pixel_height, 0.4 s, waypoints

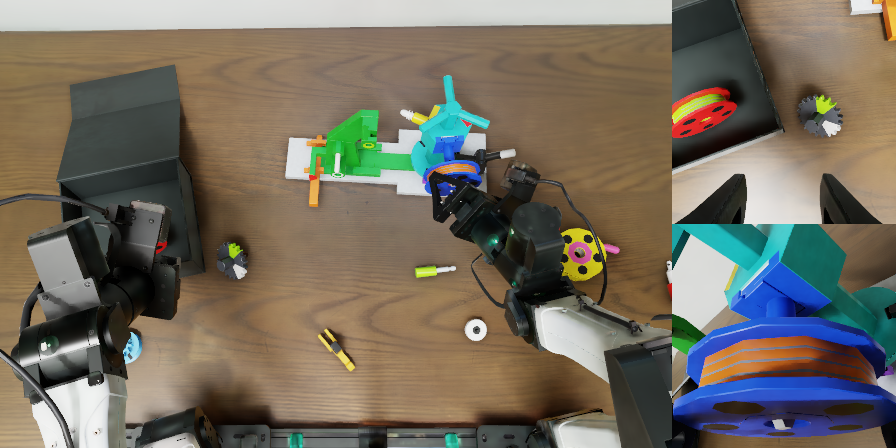R 163 784 332, -43 35 83, 68 73 4, 84. L -237 704 193, 8 82 56, 99 1 -16, 34. Camera 915, -2 94 33, 100 2 0

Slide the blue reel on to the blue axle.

R453182133500500500459 L163263211501500499501
